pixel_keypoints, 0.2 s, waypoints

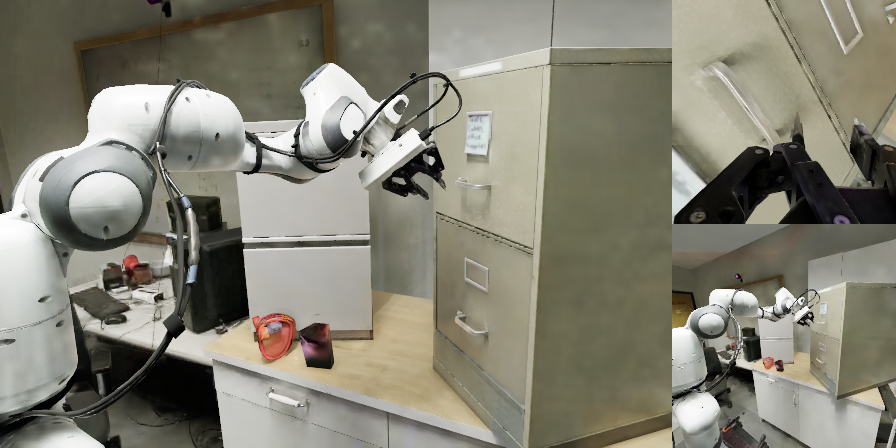R 204 -73 931, 71 54 46, -71 54 46, 40. Camera 680, -5 -97 -23

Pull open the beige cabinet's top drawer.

R565382458615412476596448459
